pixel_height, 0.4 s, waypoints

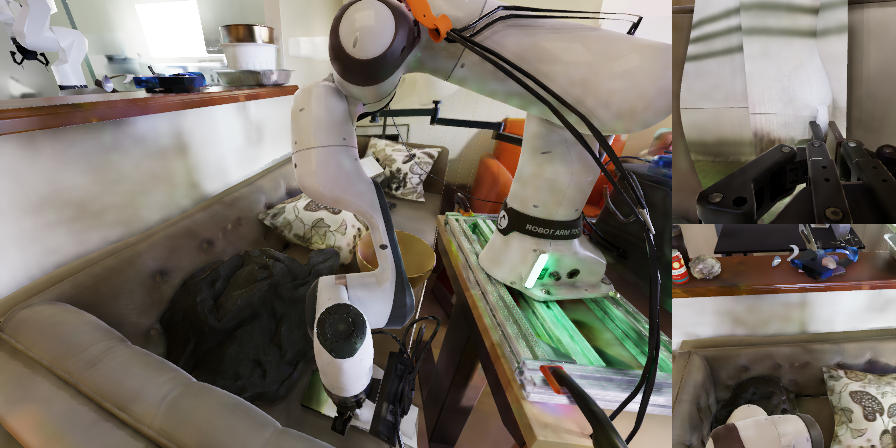R 33 635 309, 8 98 19, -38 21 -90, 9. Camera 681, 0 50 87, 100 0 0

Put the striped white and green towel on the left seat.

R350408045500500500496
